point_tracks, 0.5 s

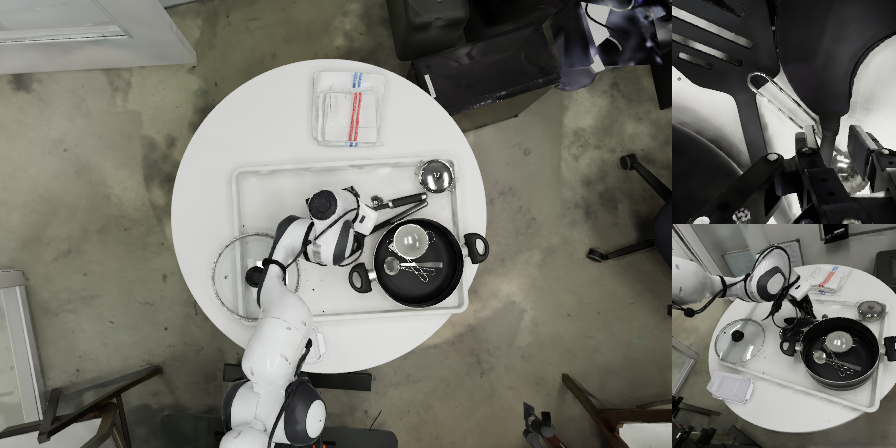R 78 -36 1495, 31 2 95, -28 -96 11, 28. Camera 1526, 0 -4 -100
0: (351.5, 209.2, 1.381)
1: (365.9, 219.3, 1.492)
2: (361.1, 203.0, 1.497)

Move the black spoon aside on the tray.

0: (351.8, 210.0, 1.381)
1: (366.2, 220.0, 1.492)
2: (361.5, 204.0, 1.498)
